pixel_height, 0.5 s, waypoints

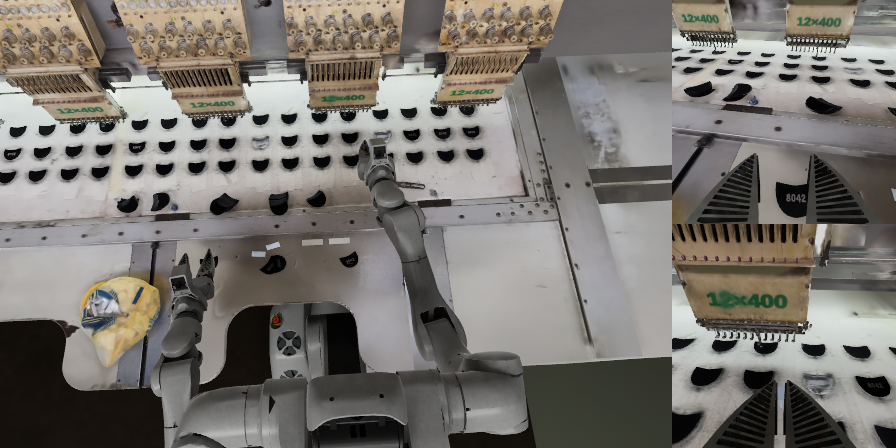R 98 1133 686, -10 54 84, 99 -1 12, 8. L -387 1160 342, -16 57 80, 98 -1 20, 56. Camera 1214, 0 94 35, 100 0 0

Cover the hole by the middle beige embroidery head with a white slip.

R379133069500504500497 L198257053500500500501
